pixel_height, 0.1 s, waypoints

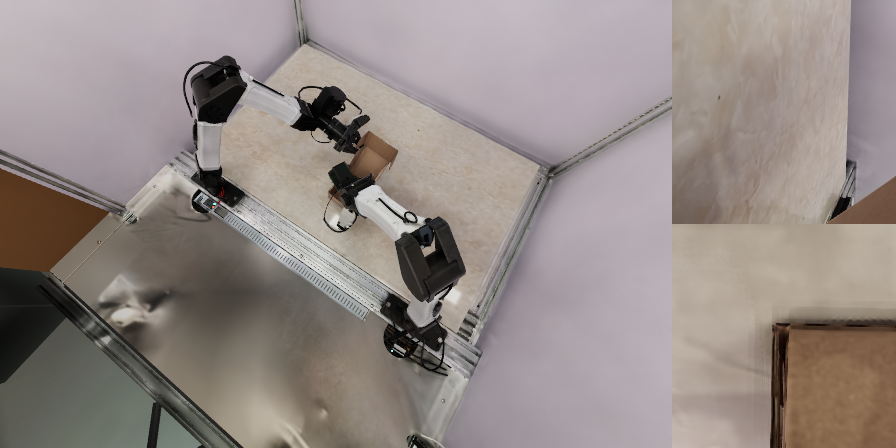R 87 776 317, 22 92 33, -80 -2 61, 8. L 91 712 469, 80 39 -45, 31 -92 -24, 0. Camera 819, 0 96 30, 100 0 0

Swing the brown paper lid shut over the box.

R362202043500500500496 L360155115499501502500
